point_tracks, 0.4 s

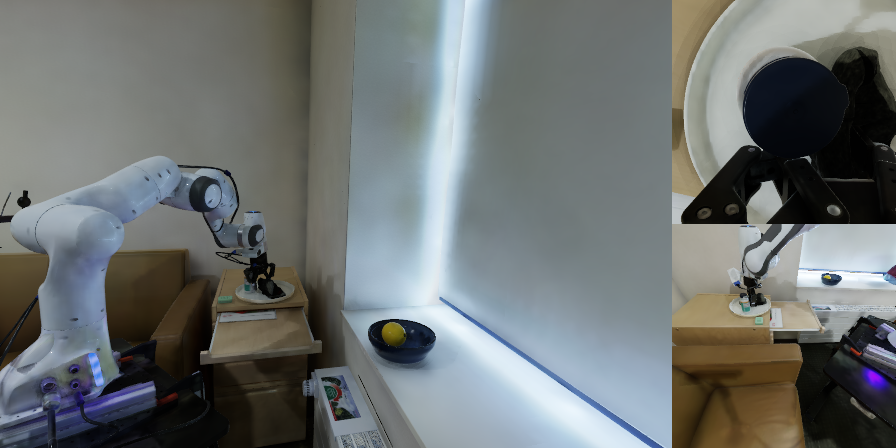R -332 279 1485, 4 96 29, 83 -19 52, 50. Camera 586, 2 -99 -15
0: (258.8, 261.6, 1.451)
1: (254.3, 288.6, 1.467)
2: (269.1, 284.0, 1.504)

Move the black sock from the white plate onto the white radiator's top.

0: (258.8, 261.6, 1.451)
1: (258.6, 287.3, 1.478)
2: (264.9, 285.3, 1.493)
